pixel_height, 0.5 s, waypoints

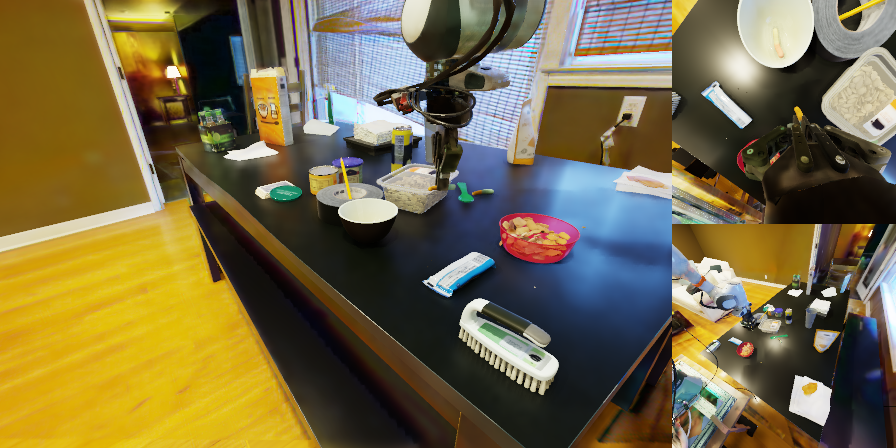R 194 221 602, 0 100 1, 7 0 100, 10. Camera 322, -3 44 90, 100 6 0

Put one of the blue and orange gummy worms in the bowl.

R381193096500427499490
